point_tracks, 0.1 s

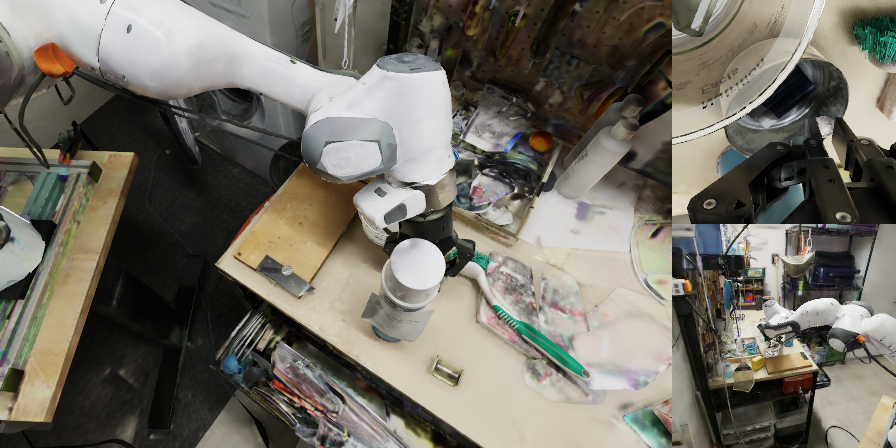R 151 92 634, 22 77 60, 91 5 -40, 16. Camera 651, 0 -45 -89
0: (425.3, 223.7, 0.563)
1: (420.2, 281.2, 0.641)
2: (443.5, 283.8, 0.627)

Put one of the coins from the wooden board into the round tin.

0: (423.9, 223.1, 0.564)
1: (424.0, 280.9, 0.640)
2: (436.7, 282.3, 0.632)
